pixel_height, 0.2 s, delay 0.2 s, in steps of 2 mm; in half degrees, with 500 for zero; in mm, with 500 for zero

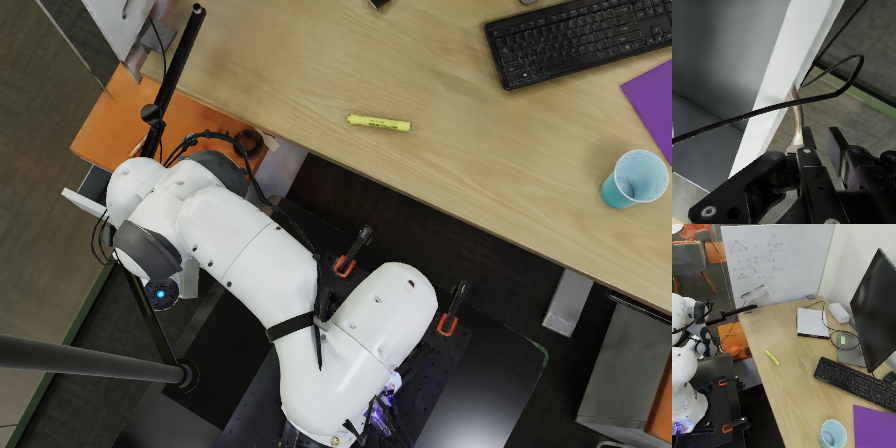R -441 1705 312, -33 86 38, -10 37 -92, 17. Camera 2156, 0 98 22, 100 0 0

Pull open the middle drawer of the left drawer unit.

R146253236516503505501
